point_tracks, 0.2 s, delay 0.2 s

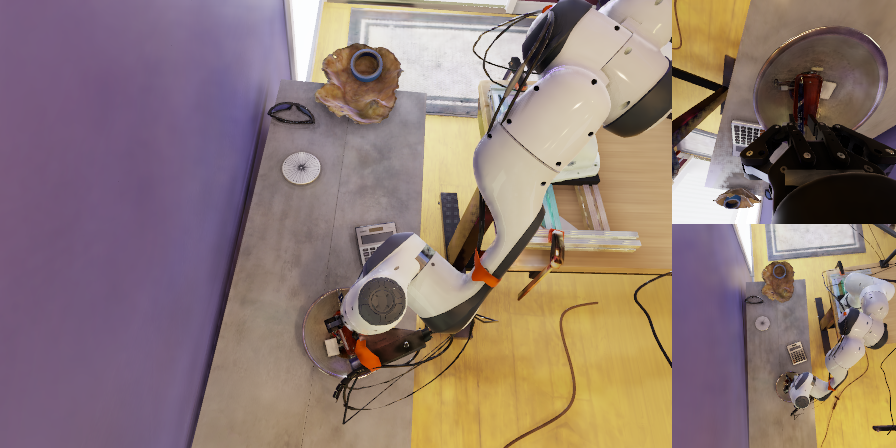R 36 199 998, -9 26 96, -92 35 -18, 29. Camera 1058, 1 -46 -89
0: (360.7, 312.5, 0.883)
1: (363.3, 312.3, 1.002)
2: (342.6, 321.2, 0.994)

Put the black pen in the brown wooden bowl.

0: (358.0, 313.8, 0.913)
1: (360.3, 314.7, 1.033)
2: (340.6, 323.8, 1.023)
